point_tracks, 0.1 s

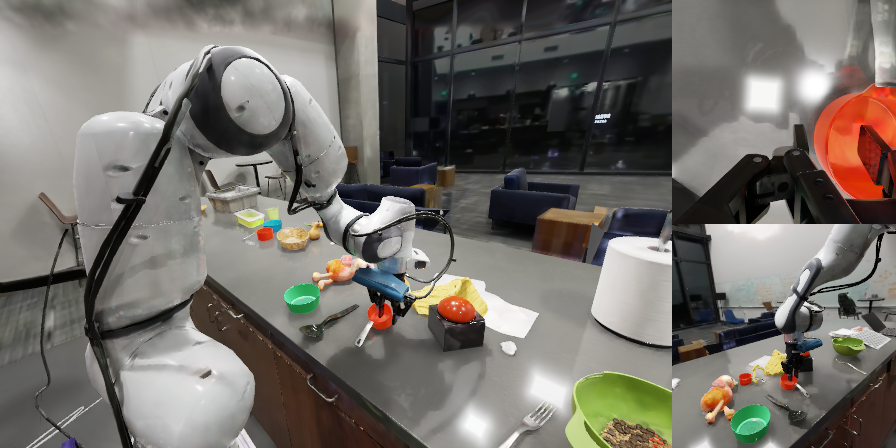R 146 261 755, 0 92 39, -78 -24 58, 40. Camera 543, -8 -94 -33
0: (391.0, 280.9, 0.708)
1: (397.5, 321.6, 0.738)
2: (378.6, 312.2, 0.772)

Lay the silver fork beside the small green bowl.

0: (392.5, 270.2, 0.691)
1: (398.2, 312.1, 0.720)
2: (381.4, 304.0, 0.752)
